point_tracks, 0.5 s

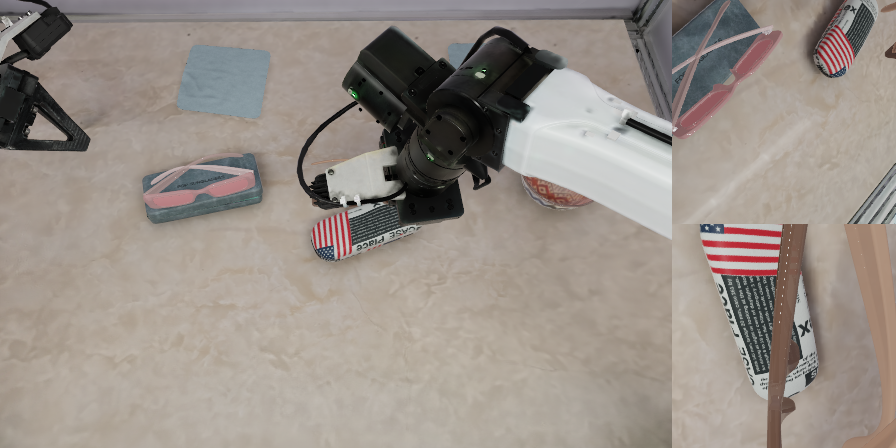R 79 -35 633, -9 21 97, -16 -97 19, 3. L -266 -85 561, 63 29 72, 72 11 -68, 5. Camera 701, 1 -45 -89
0: (432.4, 159.7, 0.516)
1: (406.7, 203.1, 0.631)
2: (403.0, 183.8, 0.635)
10: (-62.8, 83.3, 0.475)
11: (78.3, 139.8, 0.552)
12: (68.6, 139.6, 0.569)

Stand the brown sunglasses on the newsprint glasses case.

0: (424.7, 181.4, 0.551)
1: (401.5, 217.4, 0.666)
2: (398.4, 201.4, 0.670)
10: (-62.7, 83.3, 0.475)
11: (78.2, 139.8, 0.552)
12: (68.8, 139.6, 0.569)
